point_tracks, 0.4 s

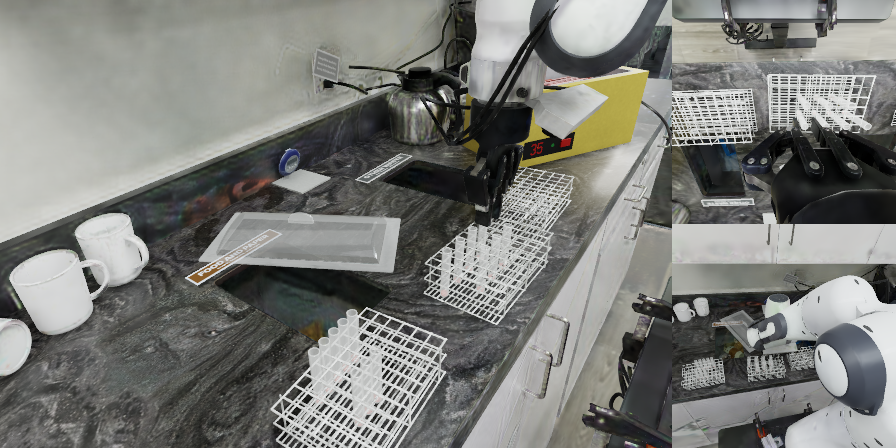R 219 -15 660, 6 87 49, -66 41 -64, 27. Camera 414, -7 -87 -49
0: (498.1, 132.5, 0.601)
1: (495.9, 207.1, 0.675)
2: (481.4, 219.9, 0.645)

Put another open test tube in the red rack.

0: (492.3, 144.2, 0.612)
1: (491.1, 216.4, 0.685)
2: (476.5, 229.4, 0.656)
